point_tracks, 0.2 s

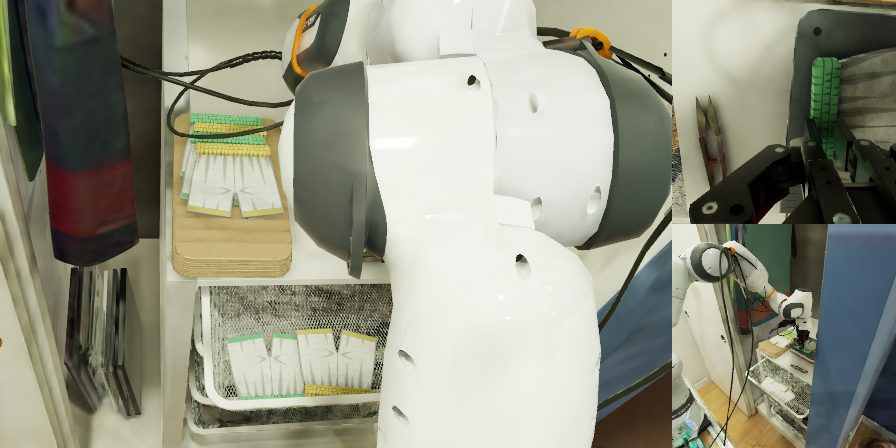R 31 -77 1071, -20 56 81, -17 -83 53, 17. Camera 885, 20 -55 -81
0: (378.3, 114.2, 0.974)
1: (359.9, 180.9, 1.061)
2: (355.1, 160.4, 1.081)

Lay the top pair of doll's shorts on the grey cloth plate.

0: (378.8, 113.3, 0.975)
1: (359.2, 175.2, 1.066)
2: (356.6, 164.2, 1.077)
